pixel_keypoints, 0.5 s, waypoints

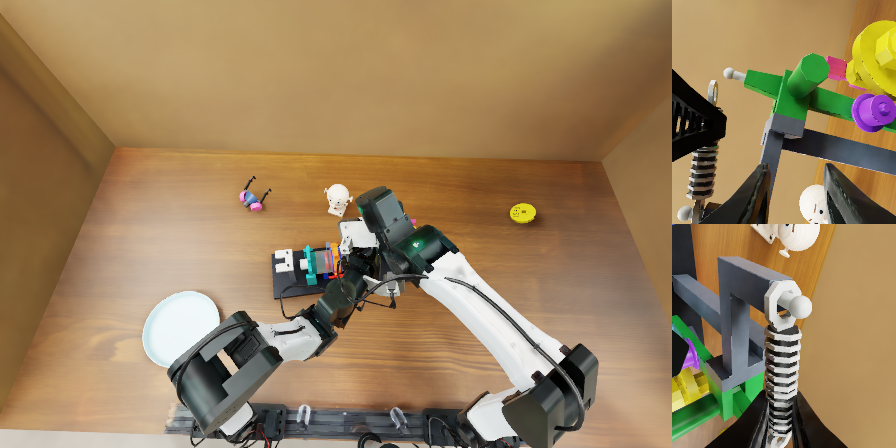R 106 -14 750, 4 -29 96, -20 -94 -27, 14. L 89 51 782, 51 -73 46, 24 63 74, 31. Camera 895, 0 -49 -87

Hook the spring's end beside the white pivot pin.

R555516502549496499547483504 L514598501541542497538525504
